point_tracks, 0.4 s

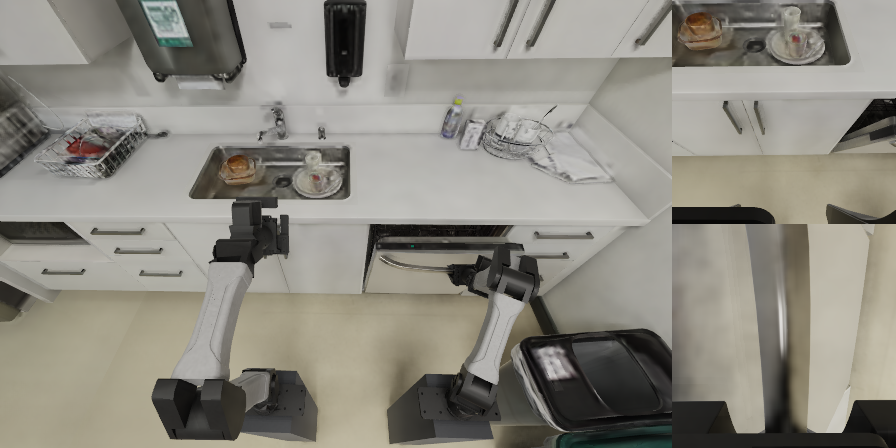R 468 189 1133, 9 -9 99, 2 100 9, 26. L -179 58 766, 4 -17 98, 100 1 -4, 74. Camera 855, -2 -64 -77
0: (459.5, 278.0, 1.014)
1: (449.1, 264.2, 1.130)
2: (448.9, 275.0, 1.135)
10: (258.1, 257.1, 0.648)
11: (288.4, 244.9, 0.764)
12: (255.4, 244.3, 0.768)

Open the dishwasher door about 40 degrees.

0: (463.1, 305.4, 0.982)
1: (450.1, 292.6, 1.102)
2: (450.0, 297.5, 1.103)
10: (258.1, 257.2, 0.648)
11: (288.5, 244.9, 0.764)
12: (255.4, 244.4, 0.768)
